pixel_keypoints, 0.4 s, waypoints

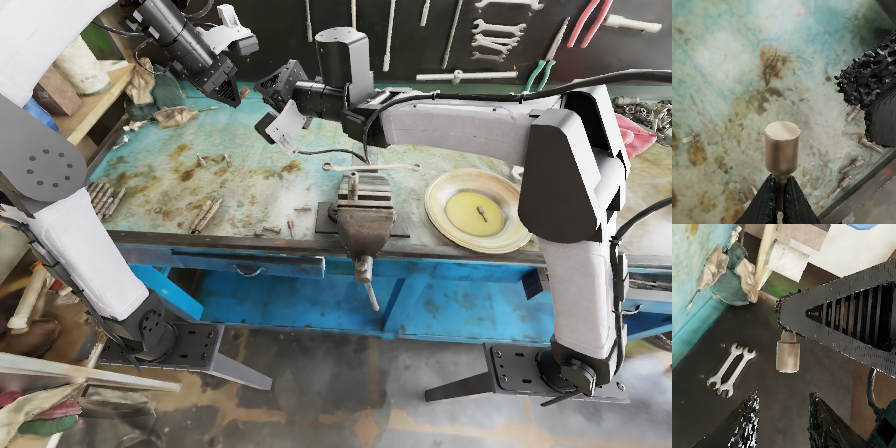R -134 -247 523, -86 -31 42, -33 -29 -90, 27. L -194 -235 532, 30 30 91, 68 60 -42, 5. Camera 563, -3 -56 -83

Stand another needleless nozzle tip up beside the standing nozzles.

R482315500437317505421287495 L351233494403319497398313493
